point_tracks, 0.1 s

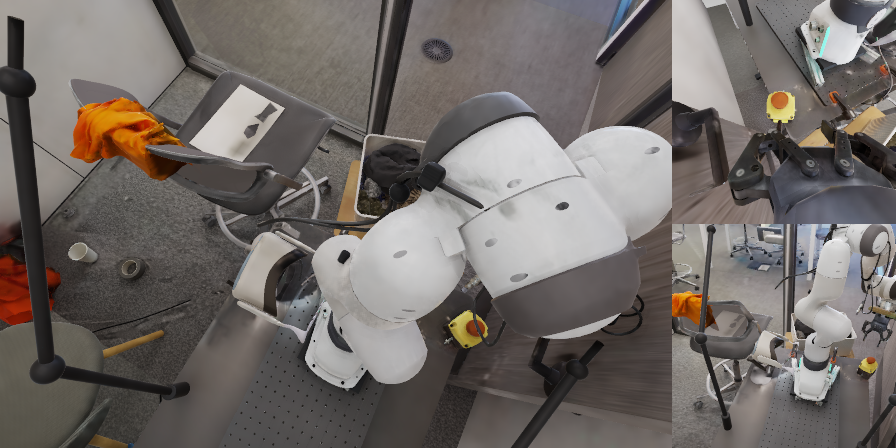R 366 168 831, -47 63 62, -61 -74 30, 71. Camera 1165, 0 -36 -93
0: (531.3, 266.8, 0.757)
1: (504.6, 310.4, 0.818)
2: (476.4, 279.9, 0.845)

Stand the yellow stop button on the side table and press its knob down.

0: (540.4, 279.7, 0.747)
1: (509.1, 321.3, 0.810)
2: (482.6, 288.9, 0.835)
